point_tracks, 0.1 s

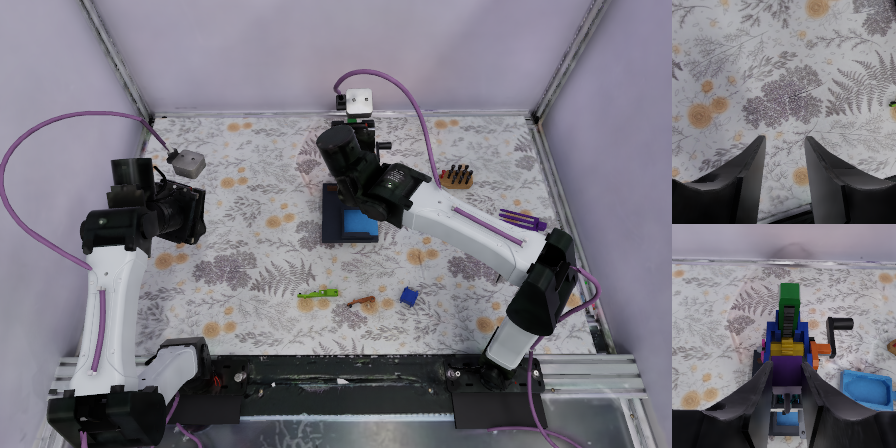R 31 -153 841, -1 -68 73, 100 -4 -2, 22. L -273 1 841, 22 -16 96, 95 27 -17, 30. Camera 958, 0 -51 -86
0: (354.4, 182.5, 0.753)
1: (341.1, 145.1, 0.841)
2: (362.7, 144.1, 0.840)
10: (156.4, 236.2, 0.726)
11: (206.3, 228.0, 0.837)
12: (183.1, 220.8, 0.846)

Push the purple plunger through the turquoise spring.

0: (357.7, 182.4, 0.745)
1: (346.6, 141.9, 0.829)
2: (363.0, 141.7, 0.829)
10: (156.4, 236.1, 0.726)
11: (206.2, 227.9, 0.837)
12: (183.1, 220.8, 0.846)
